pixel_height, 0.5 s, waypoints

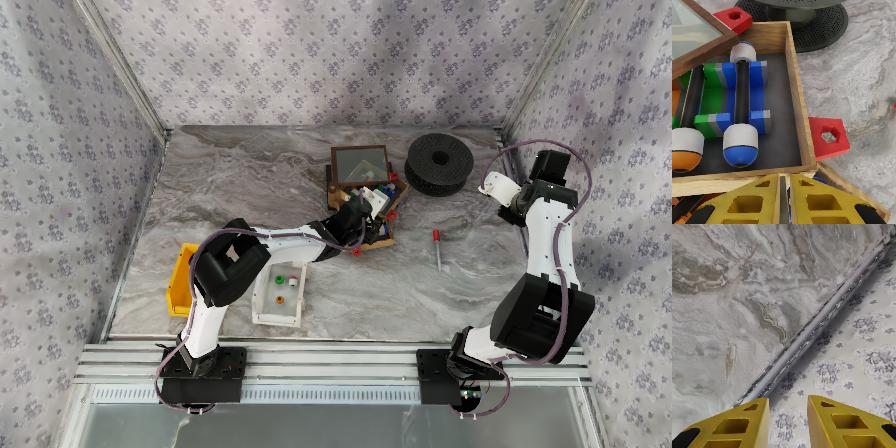R 429 762 473, 19 86 48, 57 -49 66, 18. L 105 859 504, 56 55 62, 76 -3 -65, 3. Camera 952, 0 87 49, 100 0 0

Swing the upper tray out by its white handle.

R513207189500500500499 L358235079496547509499
